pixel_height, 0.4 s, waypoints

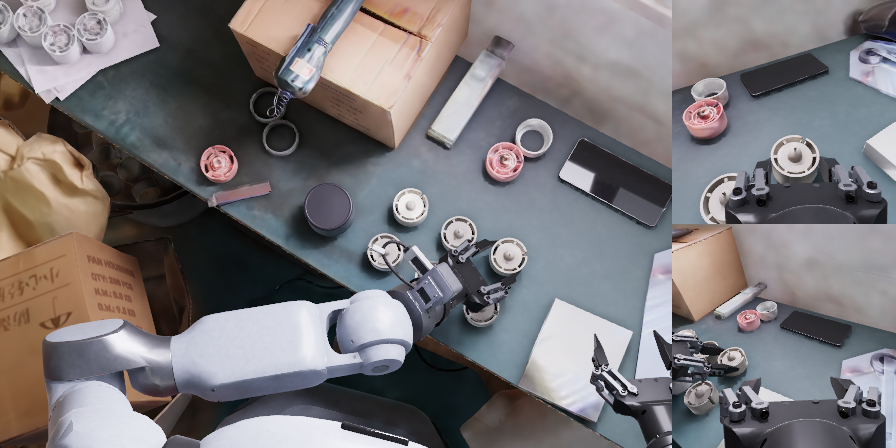R 381 1150 112, -5 59 80, 100 1 6, 79. L 249 1260 238, 69 58 42, 54 -4 -84, 52. Camera 1329, 0 97 22, 100 0 0

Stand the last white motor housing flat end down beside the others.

R626337179500500500501 L508265060498482498459
